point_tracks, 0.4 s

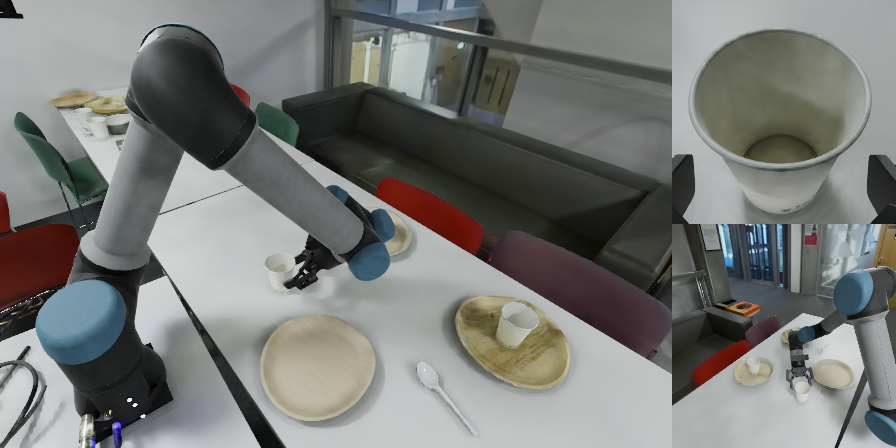R -116 127 951, -77 43 46, 14 -59 79, 83. Camera 735, 3 -80 -60
0: (326.5, 254.5, 0.896)
1: (286.8, 287.1, 0.910)
2: (296.0, 259.4, 0.992)

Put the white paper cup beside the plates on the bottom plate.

0: (318.5, 260.0, 0.910)
1: (280.1, 289.0, 0.931)
2: (288.1, 266.3, 0.998)
